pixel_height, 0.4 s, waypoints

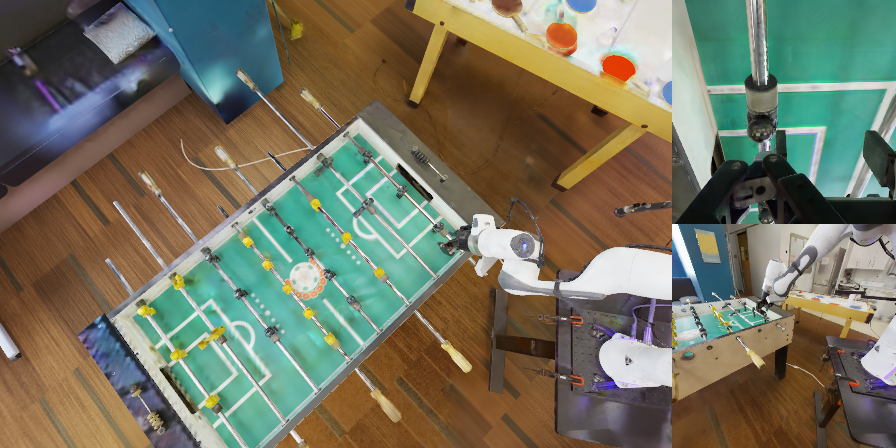R 405 1236 260, -31 92 24, -74 -7 -67, 58. Camera 1396, 0 97 25, 100 0 0

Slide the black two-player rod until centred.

R416234163511505525501
